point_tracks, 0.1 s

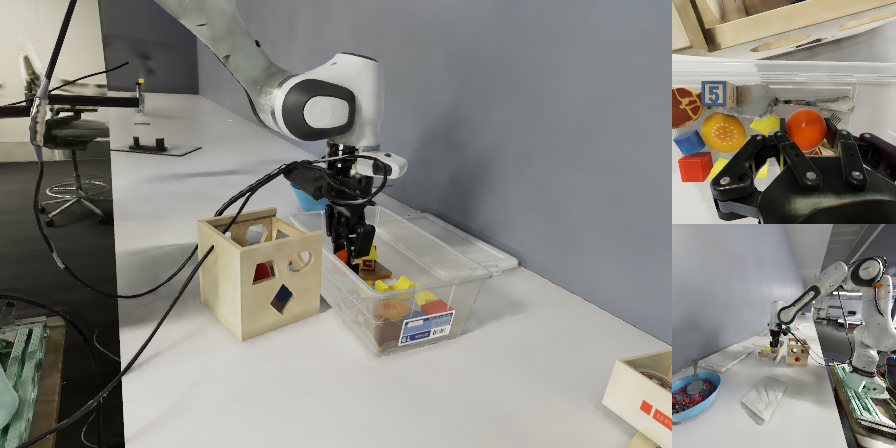R 17 71 809, -5 94 34, -44 -33 84, 50. Camera 390, 5 -94 -34
0: (350.1, 199.1, 0.769)
1: (355.0, 272.1, 0.780)
2: (337.0, 256.4, 0.838)

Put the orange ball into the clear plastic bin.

0: (348.4, 206.2, 0.775)
1: (355.9, 281.3, 0.777)
2: (333.2, 259.9, 0.855)
